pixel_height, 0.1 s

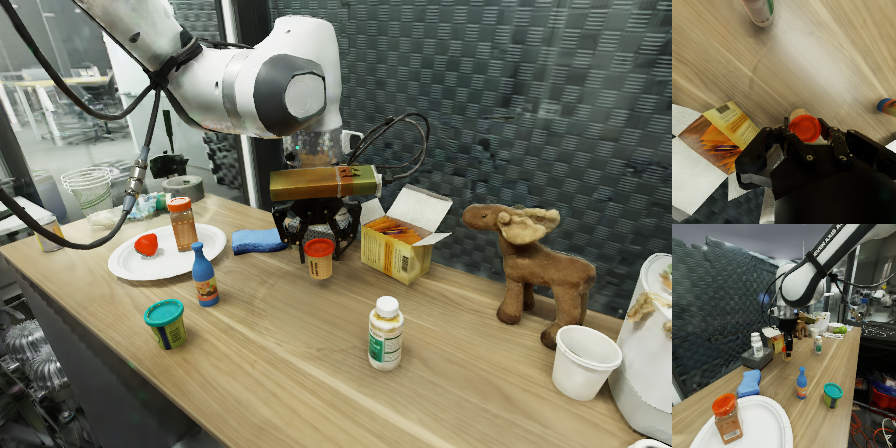R -34 312 504, 1 100 1, -100 1 -9, 50. Camera 373, -1 45 89, 100 2 0

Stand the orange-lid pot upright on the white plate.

R267240087499500501460
